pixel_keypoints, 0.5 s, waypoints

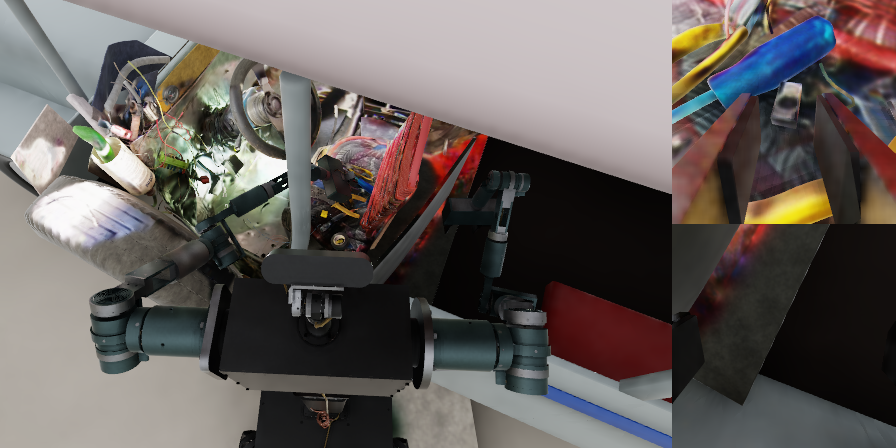R 391 15 1271, -2 45 89, 100 1 2, 80. L 66 -132 1450, 64 17 75, 25 88 -41, 24. Camera 1263, 1 -47 -88

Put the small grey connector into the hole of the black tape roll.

L497433504520452505518441502
